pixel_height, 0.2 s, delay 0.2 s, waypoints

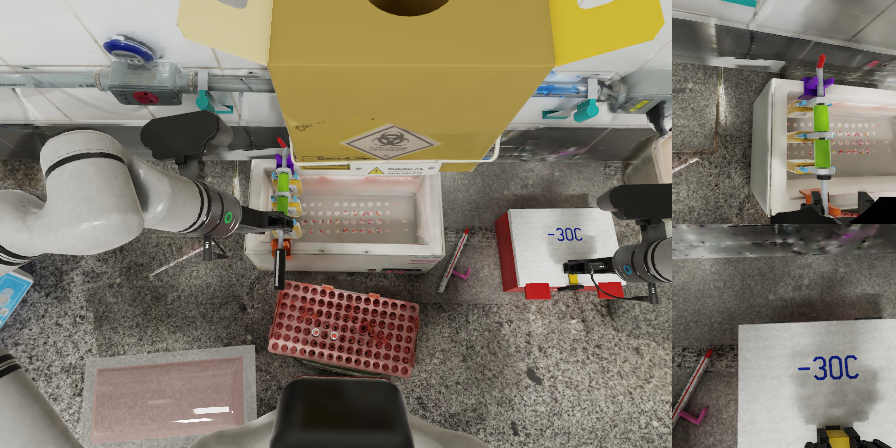R 432 742 141, 0 99 14, 100 0 2, 20. L -96 612 180, 30 94 17, 95 -30 -1, 39. Camera 845, 0 96 29, 100 0 0

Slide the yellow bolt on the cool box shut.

R578275102501500500496 L272227232500500500501
